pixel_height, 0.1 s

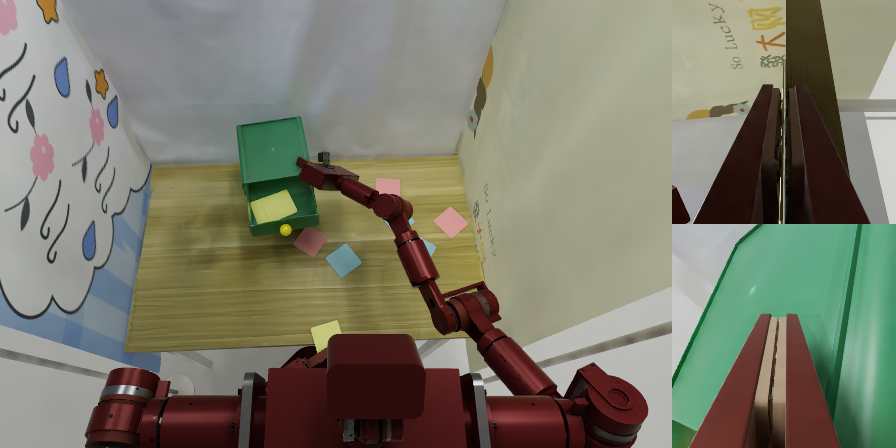R -76 1080 640, -72 34 61, 62 70 35, 0. L -9 1312 183, 84 0 54, 0 100 1, 1. Camera 1313, 1 92 40, 100 -1 0

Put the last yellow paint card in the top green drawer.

R302163232 L326354000499500501499
